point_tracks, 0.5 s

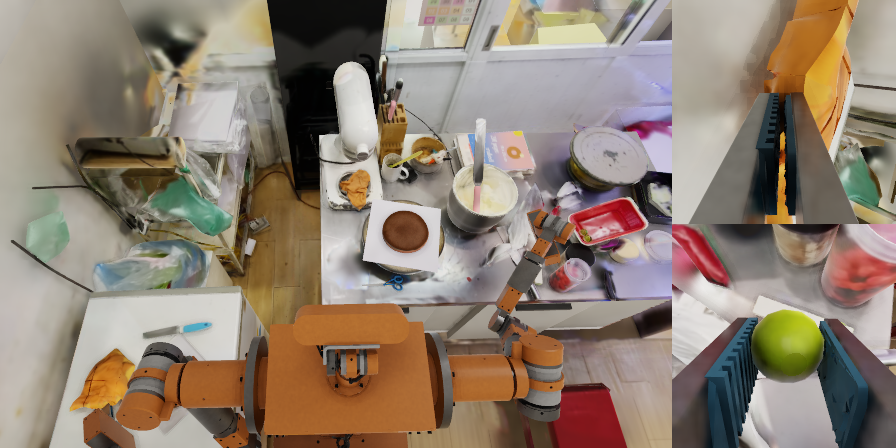R 705 80 1331, 47 32 82, 13 89 -43, 26. L -677 552 1168, -53 -30 79, -35 -77 -53, 2. Camera 1368, 1 -48 -88
0: (543.3, 237.0, 1.232)
1: (542.3, 241.4, 1.340)
2: (547.2, 253.8, 1.321)
10: (110.9, 440.2, 1.074)
11: (105.0, 408.4, 1.162)
12: (110.0, 412.4, 1.174)

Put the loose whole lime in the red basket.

0: (577.5, 224.9, 1.258)
1: (578.0, 228.1, 1.360)
2: (583.9, 238.0, 1.343)
10: (112.3, 440.4, 1.077)
11: (104.2, 406.8, 1.160)
12: (113.3, 414.0, 1.183)
